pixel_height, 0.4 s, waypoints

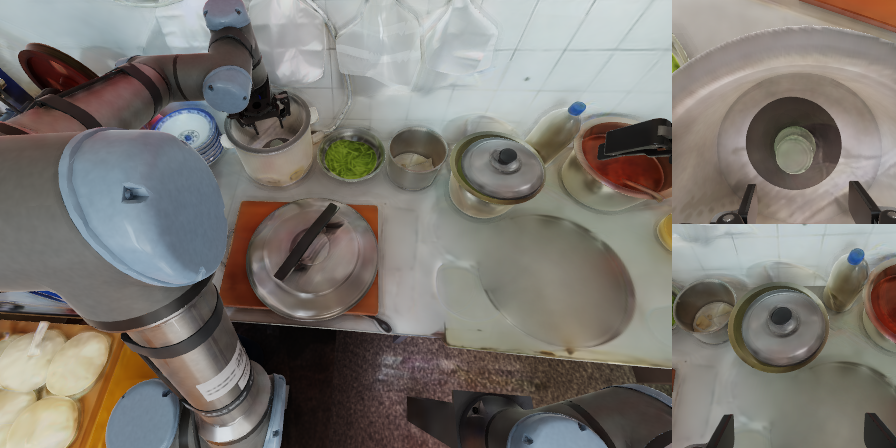R 390 335 273, 4 87 49, 100 1 -10, 88. L -198 606 608, 1 99 12, -96 4 -26, 64. Camera 766, -3 89 46, 100 3 0

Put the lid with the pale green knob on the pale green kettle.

L277147081500500500499
